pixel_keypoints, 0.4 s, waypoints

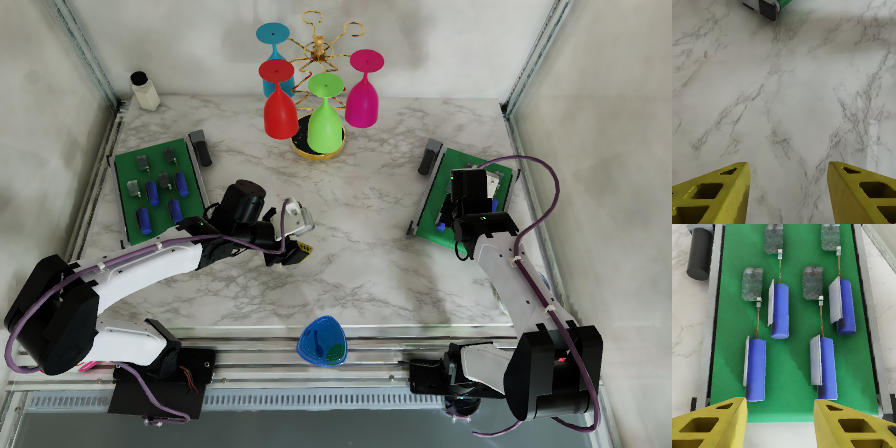R 278 -26 936, 24 -16 96, 91 37 -17, 34. L -65 36 907, 76 12 64, 27 84 -47, 40. Camera 946, 3 -49 -87

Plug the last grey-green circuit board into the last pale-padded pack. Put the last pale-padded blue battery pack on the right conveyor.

done
